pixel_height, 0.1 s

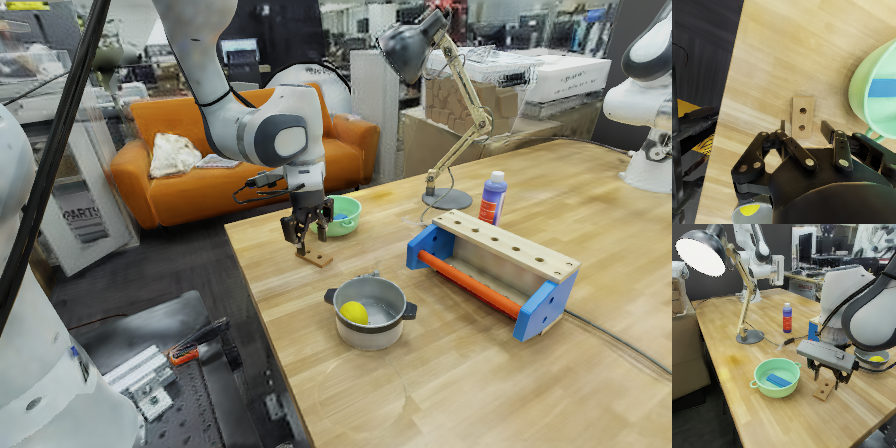R -77 419 648, 0 100 0, 65 0 76, 65. Camera 457, -3 49 87, 100 5 0

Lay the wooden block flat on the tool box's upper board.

R314253013500500500501
